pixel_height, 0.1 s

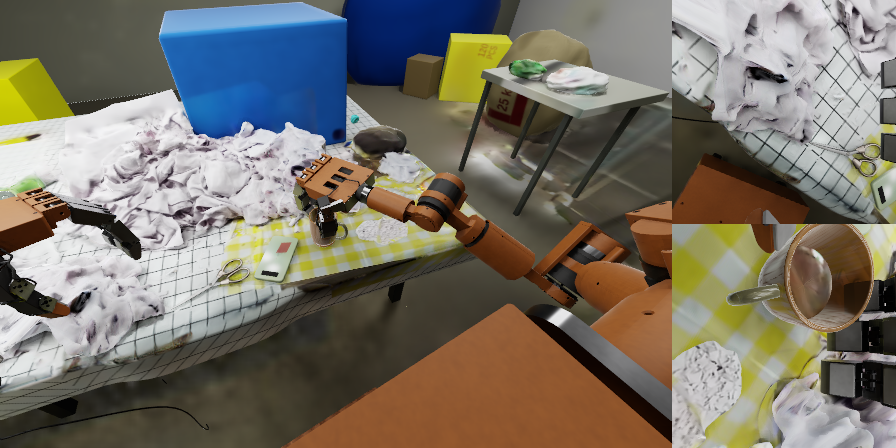R -39 536 577, 13 99 -7, -3 -6 -100, 48, tips -130 -45 138, -167 -120 126, -131 -139 129, -97 -155 116. L -469 422 295, 3 94 -33, -24 33 91, 110, tips -133 42 141, -203 167 114, -178 196 111, -148 221 102. Base. Head -29 43. Camera 611, -1 68 73, 100 2 0

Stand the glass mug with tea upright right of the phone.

R324223077500499501518t499499499i497496507m482485501r475477500 L071288189500500500499t500500500i500500500m500500499r500500500 B500500500 E501500
